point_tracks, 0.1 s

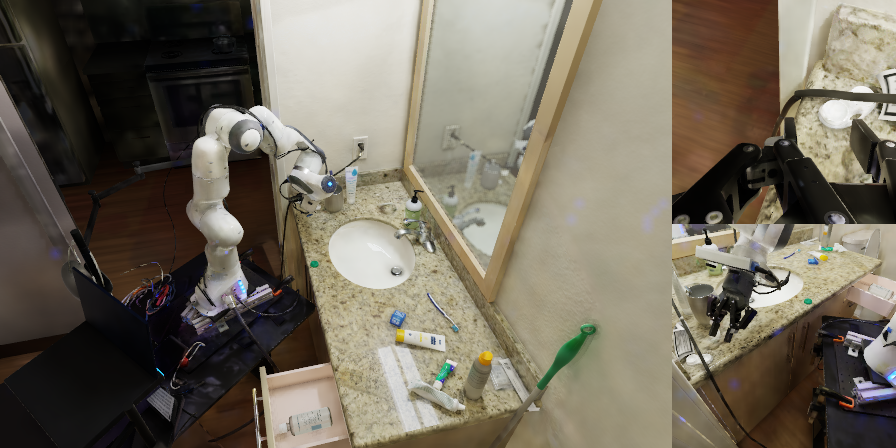R -164 -117 1925, -40 9 91, 85 -34 41, 44. Camera 1211, 0 -77 -64
0: (308.5, 193.7, 1.816)
1: (292.8, 200.2, 1.912)
2: (305.5, 195.7, 1.938)

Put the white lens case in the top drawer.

0: (307.6, 193.0, 1.813)
1: (291.8, 199.2, 1.909)
2: (304.4, 194.6, 1.935)
